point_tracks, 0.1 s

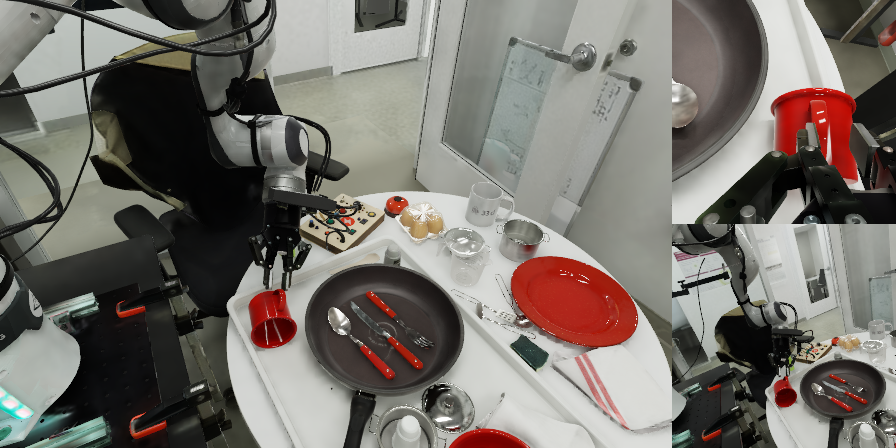R -117 119 852, -5 97 -22, -88 -15 -46, 30. Camera 751, 0 -77 -64
0: (281.6, 225.2, 0.879)
1: (288.8, 285.2, 0.864)
2: (265.1, 283.1, 0.841)

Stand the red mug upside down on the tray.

0: (282.4, 230.4, 0.886)
1: (289.5, 289.9, 0.869)
2: (265.7, 287.8, 0.847)
